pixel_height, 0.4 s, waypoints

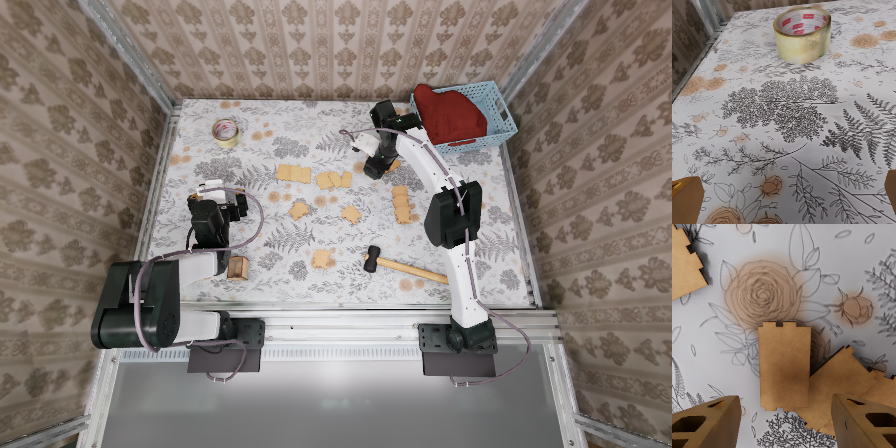R 132 808 474, -12 98 16, 51 -8 86, 44. L -327 765 357, -23 41 88, 97 14 19, 93. Camera 850, 1 94 33, 100 -1 0

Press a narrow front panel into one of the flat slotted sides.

R377170020499503496499
